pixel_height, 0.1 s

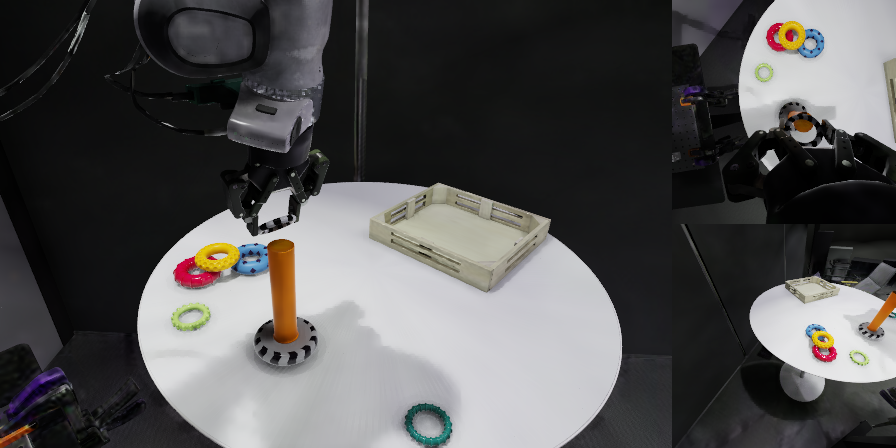R -88 293 537, -16 96 24, 83 0 56, 60. Camera 528, 0 48 87, 100 1 0

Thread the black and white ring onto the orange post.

R275222232500499501460
